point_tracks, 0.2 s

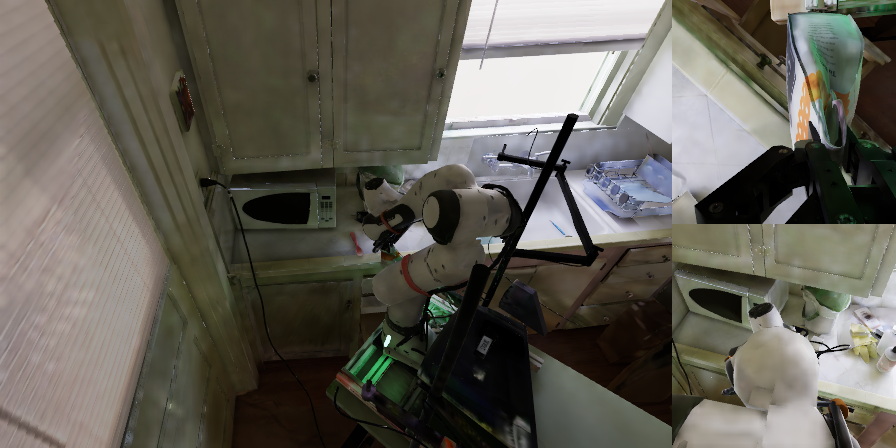R 211 95 1426, 25 66 71, -67 65 -37, 16. Camera 1197, 0 -73 -69
0: (384.5, 228.1, 1.342)
1: (392.1, 244.8, 1.433)
2: (386.5, 251.0, 1.420)

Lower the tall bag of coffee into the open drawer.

0: (368.8, 243.1, 1.368)
1: (379.1, 257.6, 1.457)
2: (377.5, 261.8, 1.448)
